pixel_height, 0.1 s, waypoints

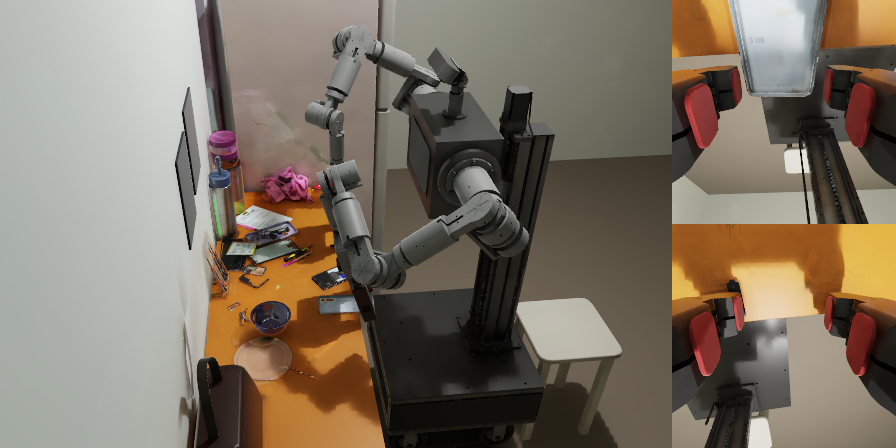R 9 1249 1783, 2 99 12, -3 -12 99, 106. L 97 1266 1426, 29 96 2, -1 -2 100, 106. Camera 1273, 0 56 83, 100 0 0

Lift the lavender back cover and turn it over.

R339231024500499500500 L368302007500501499499
